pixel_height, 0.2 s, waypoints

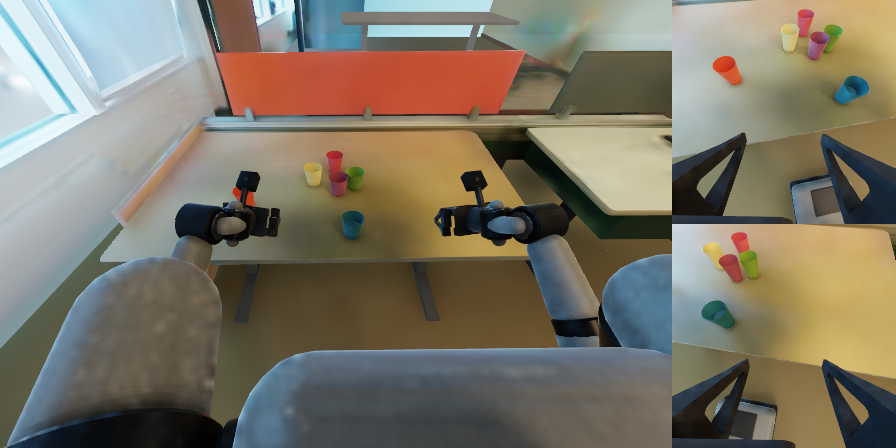R 309 467 476, -13 67 73, 98 0 17, 89. L -194 467 473, 13 67 73, 99 0 -17, 89. Base. Camera 683, 0 72 70, 100 0 0

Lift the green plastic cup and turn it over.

R454218216500500500500 L261219216500500499500 B509501500
